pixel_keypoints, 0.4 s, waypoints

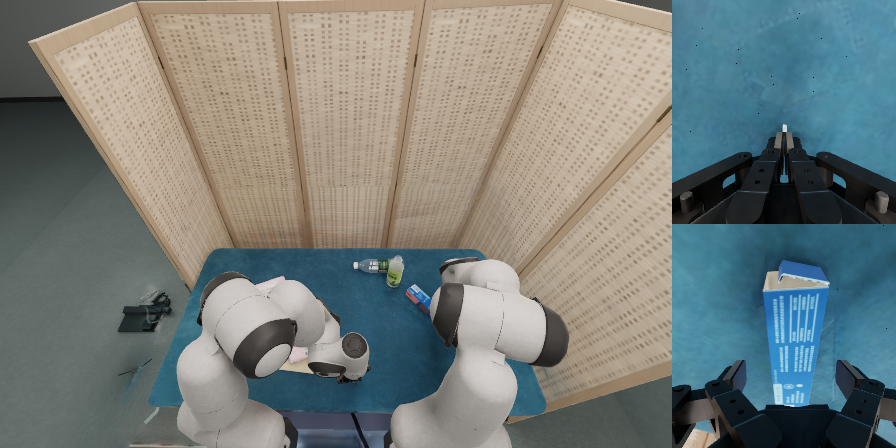R 423 335 1136, -24 38 89, -80 44 -40, 78. L 62 555 1015, 4 68 73, 93 -29 23, 2. Camera 1144, -2 -69 -73

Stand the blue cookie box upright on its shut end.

R623618500612614500596634500 L518711499519727496515729498
